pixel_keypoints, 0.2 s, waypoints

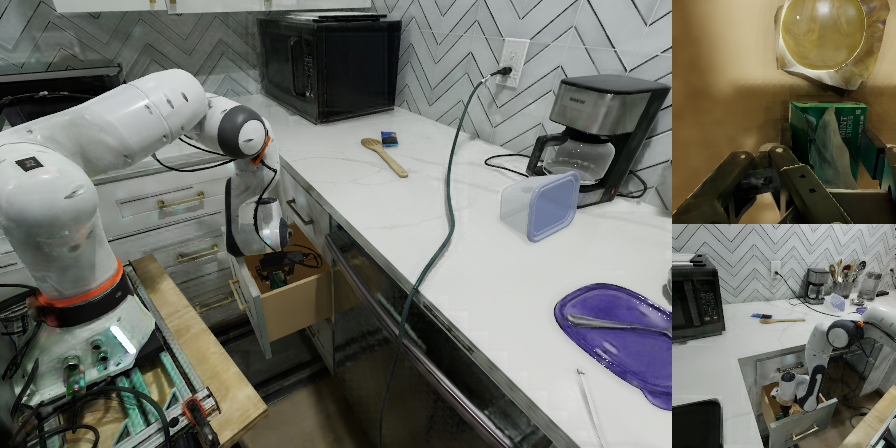R -209 216 1221, 2 83 55, -94 20 -27, 50. Camera 404, -1 -83 -56

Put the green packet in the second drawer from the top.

R437552503448586504432592506
